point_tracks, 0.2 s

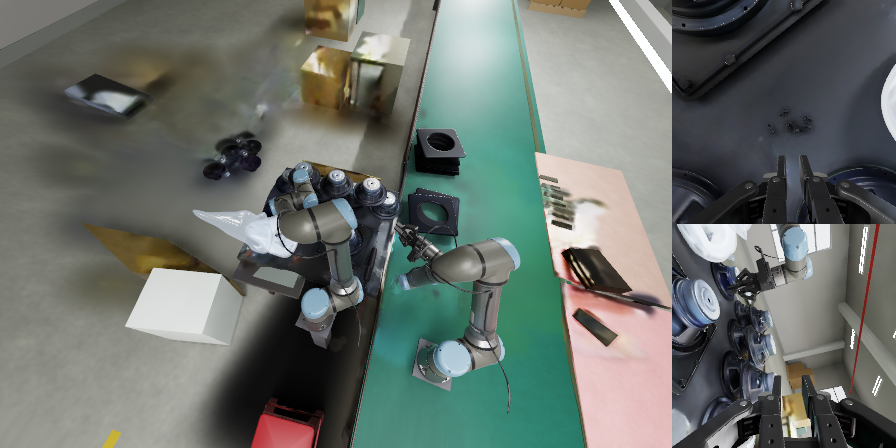R 299 13 1253, -68 -62 40, 19 -67 -72, 24. L -171 -69 1504, -1 54 84, -84 45 -30, 16. Camera 1304, 1 -55 -84
0: (417.7, 242.8, 1.205)
1: (396.2, 229.6, 1.269)
2: (399.4, 223.7, 1.237)
10: (304.4, 199.2, 1.403)
11: (303.7, 213.4, 1.499)
12: (309.2, 210.7, 1.509)

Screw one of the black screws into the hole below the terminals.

0: (417.7, 242.8, 1.205)
1: (396.2, 229.6, 1.269)
2: (399.4, 223.6, 1.237)
10: (306.0, 200.6, 1.417)
11: (305.6, 214.6, 1.513)
12: (310.1, 212.0, 1.523)
